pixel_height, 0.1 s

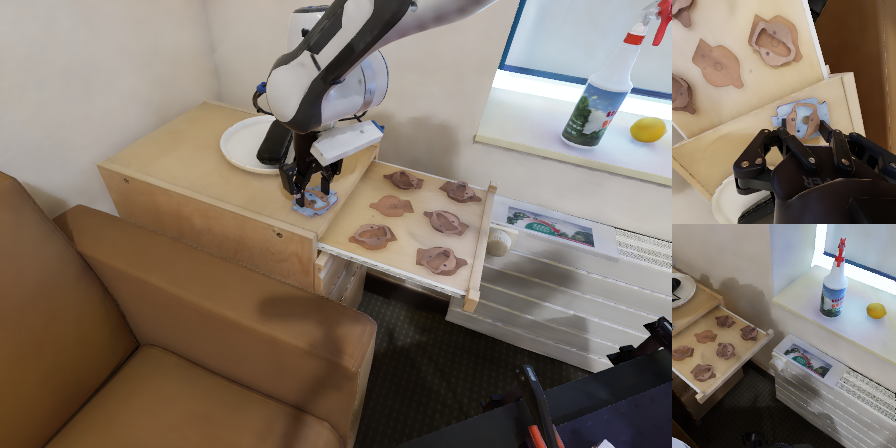R -23 484 605, -1 100 -3, -76 -2 -65, 62. Camera 492, 3 68 73, 100 -5 0

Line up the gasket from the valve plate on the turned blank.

R314197006500500500483
